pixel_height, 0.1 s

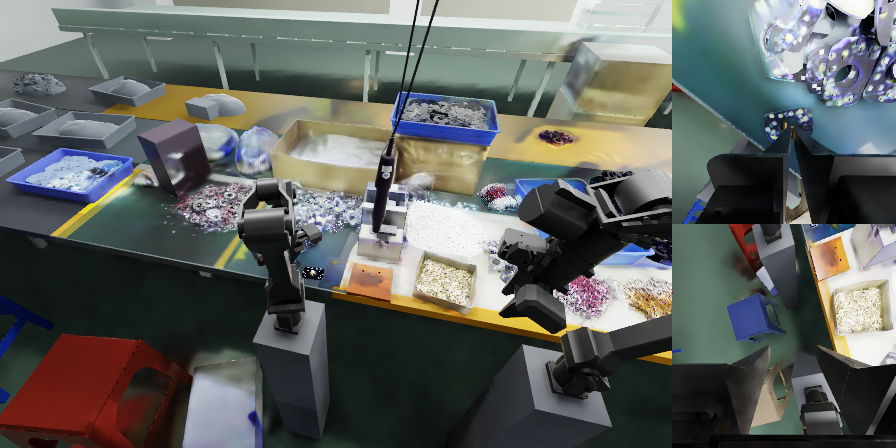R 290 467 304, -37 93 2, 46 17 87, 53. L -133 691 584, 0 100 -2, 85 1 52, 2. Camera 715, 0 68 73, 100 0 0

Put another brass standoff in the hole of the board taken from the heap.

R508301248500500500499 L291262020500500500498
